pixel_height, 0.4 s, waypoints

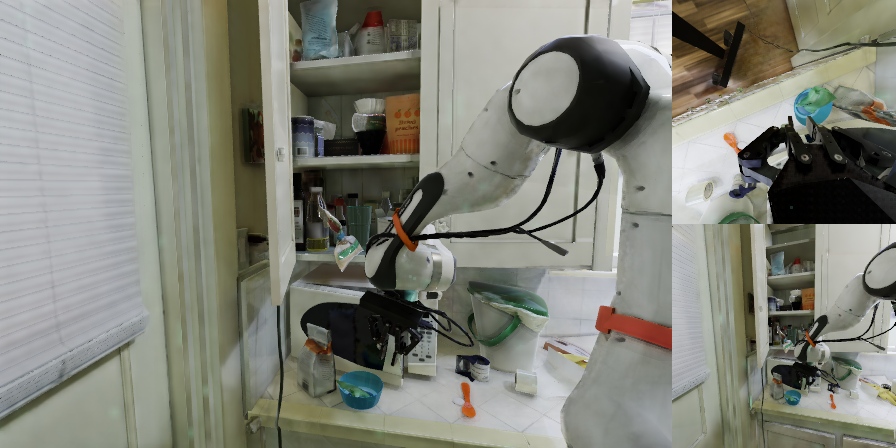R 126 410 759, -15 98 10, -82 -19 54, 30. Camera 560, 0 10 99, 100 1 0

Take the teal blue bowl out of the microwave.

R383379083501507502501
